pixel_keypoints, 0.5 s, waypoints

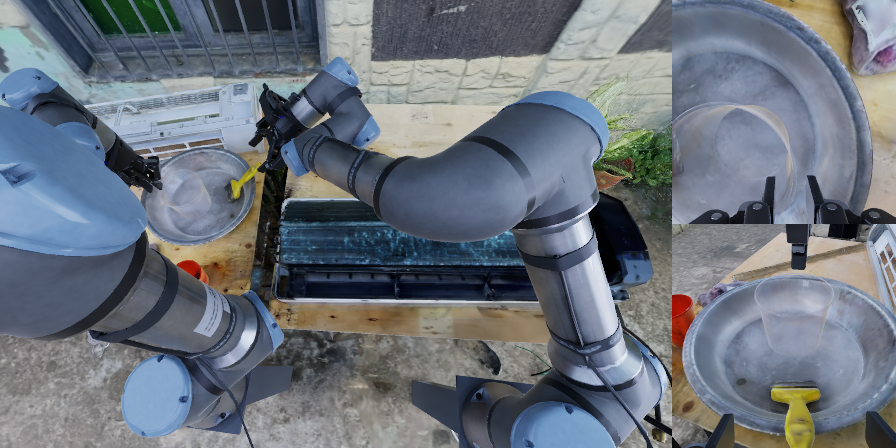R -212 -172 803, -75 52 42, -35 -84 41, 88. L -463 -96 776, 12 40 91, -97 23 3, 24. Camera 761, -5 -42 -91

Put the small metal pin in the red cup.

R450356496425426494414376497 L281400495311444495325440496
